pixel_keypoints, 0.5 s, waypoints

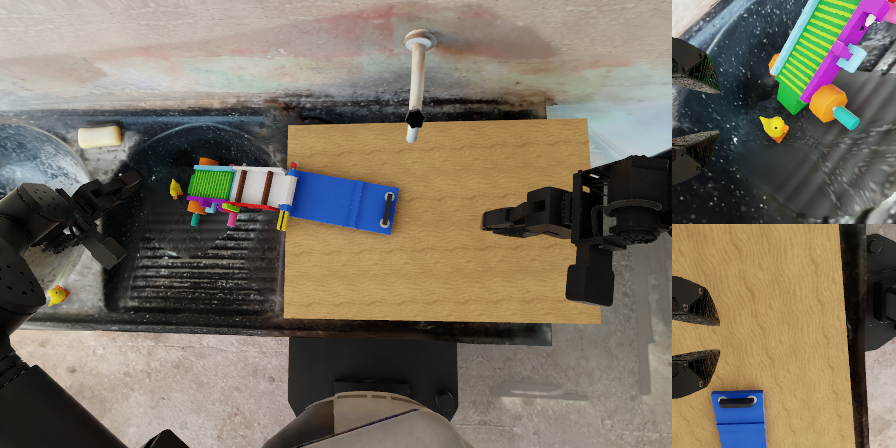R 272 7 713, -33 16 93, -93 -23 -29, 24. L -455 -100 945, 29 -41 86, -72 50 48, 39. Camera 890, -9 -12 -99

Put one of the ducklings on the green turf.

R709488500665510501643501499 L301429535320441535340435560
